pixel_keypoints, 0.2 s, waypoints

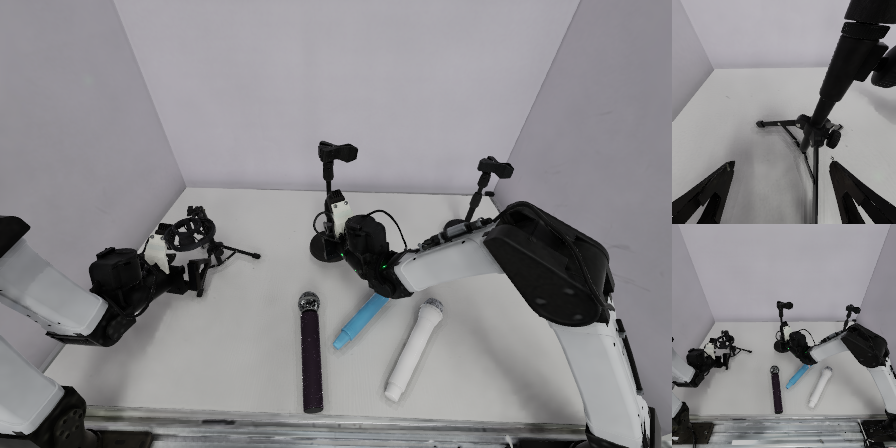R -15 3 703, -43 -43 79, -90 30 -33, 17. L -355 87 687, 19 -32 93, 98 10 -16, 96. Camera 592, 1 -76 -65

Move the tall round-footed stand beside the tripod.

R515554539495514527488518534 L314592500
